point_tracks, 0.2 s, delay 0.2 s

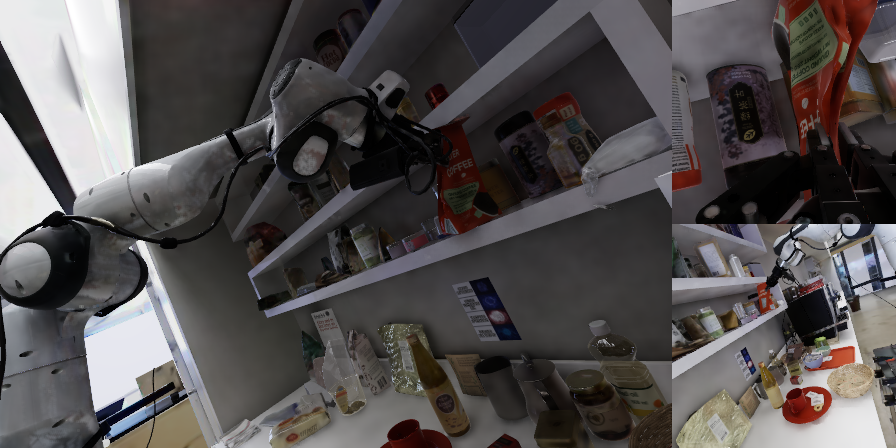R 206 -123 646, 83 26 49, -52 9 85, 11. Camera 542, -43 -89 12
0: (395.3, 137.7, 0.588)
1: (447.2, 159.5, 0.633)
2: (434.8, 163.4, 0.659)

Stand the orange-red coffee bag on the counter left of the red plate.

0: (369.0, 144.3, 0.555)
1: (423.3, 168.0, 0.606)
2: (415.3, 170.5, 0.623)
